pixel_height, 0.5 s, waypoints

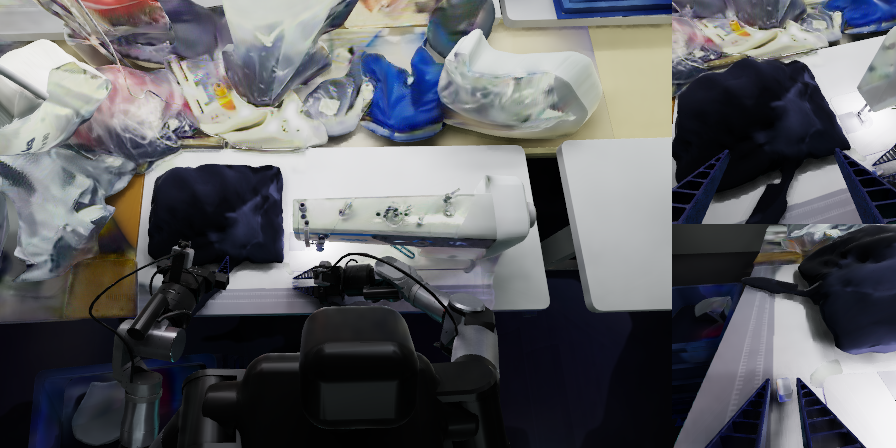R -124 1308 232, -96 30 0, 0 0 100, 27. L -327 1092 266, 18 57 80, 97 2 -24, 103. Camera 1323, 0 95 30, 100 0 0

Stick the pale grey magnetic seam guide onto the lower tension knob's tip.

R296283015500500500473
